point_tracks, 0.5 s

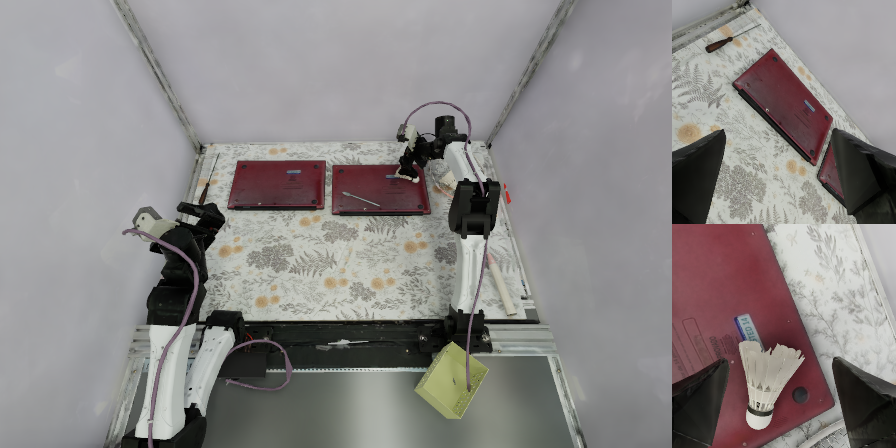R 240 -219 1153, -67 -4 74, 37 -89 28, 83. L -325 -12 787, -37 -66 65, 65 -68 -33, 87. Camera 982, -2 -50 -86
0: (434.9, 157.6, 1.064)
1: (399.7, 173.8, 1.138)
2: (408.8, 149.3, 1.167)
10: (205.6, 255.6, 0.709)
11: (211.9, 203.5, 0.770)
12: (188.7, 234.2, 0.804)

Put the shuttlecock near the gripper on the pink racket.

0: (431.5, 162.6, 1.089)
1: (397.4, 177.9, 1.164)
2: (406.5, 153.7, 1.192)
10: (205.6, 255.6, 0.709)
11: (211.8, 203.4, 0.769)
12: (188.6, 234.2, 0.804)
